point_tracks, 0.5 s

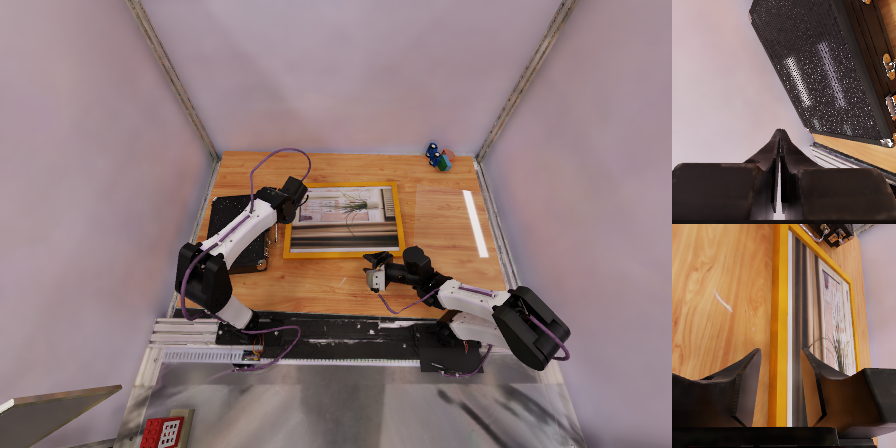R 97 129 940, -88 -7 46, -4 -97 -22, 42. L -269 -18 908, -60 -7 80, 48 76 43, 0. Camera 959, -2 -51 -86
0: (402.9, 269.4, 0.884)
1: (366.2, 272.9, 0.947)
2: (366.0, 254.9, 0.933)
10: (265.5, 220.6, 0.813)
11: (251.8, 220.8, 0.913)
12: (247.9, 215.8, 0.904)

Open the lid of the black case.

0: (423.0, 260.5, 0.832)
1: (384.1, 259.6, 0.907)
2: (387.0, 240.1, 0.895)
10: (285.5, 212.1, 0.876)
11: (270.5, 212.6, 0.975)
12: (266.9, 208.0, 0.966)
